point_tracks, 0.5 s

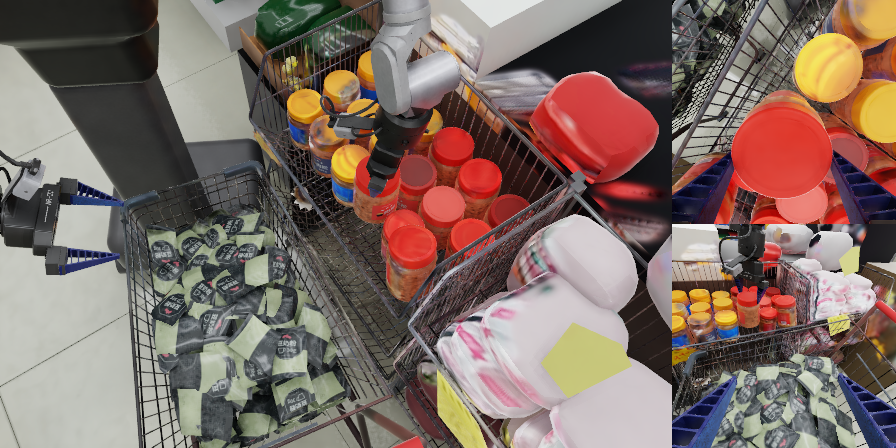R -344 6 889, 94 6 34, 17 77 -61, 103. L 87 -96 1127, -17 41 89, 36 -82 45, 89. Camera 1142, -1 -47 -88
0: (29.2, 223.3, 0.848)
1: (118.1, 198.5, 0.926)
2: (112.7, 260.1, 0.851)
10: (396.3, 143.0, 1.019)
11: (388.6, 154.6, 1.151)
12: (370.9, 197.6, 1.102)

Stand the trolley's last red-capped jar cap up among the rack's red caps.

0: (29.1, 223.4, 0.848)
1: (117.9, 198.6, 0.926)
2: (112.6, 260.2, 0.851)
10: (393.4, 161.0, 1.074)
11: (383.3, 177.4, 1.196)
12: (372.8, 203.3, 1.167)
